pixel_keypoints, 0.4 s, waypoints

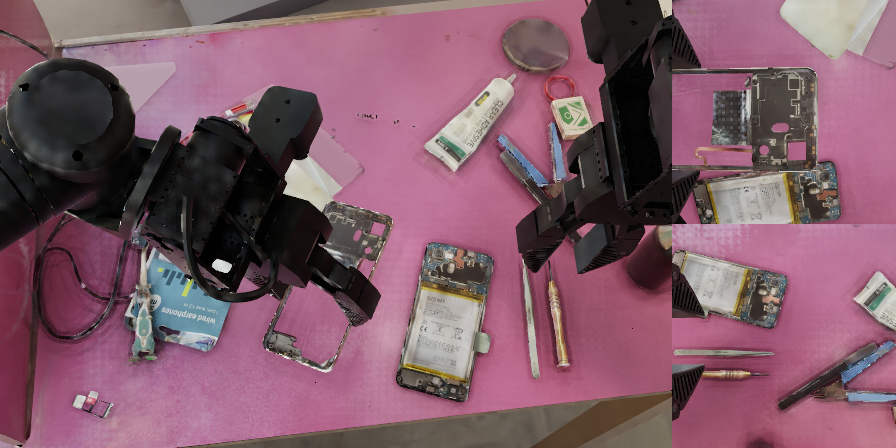R 201 28 683, -10 43 90, 100 3 9, 38. L -14 74 736, 26 44 86, 88 25 -40, 76. Camera 773, 0 -42 -91

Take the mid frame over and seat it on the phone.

R785427479677520473743529485 L432525484526618480451590482
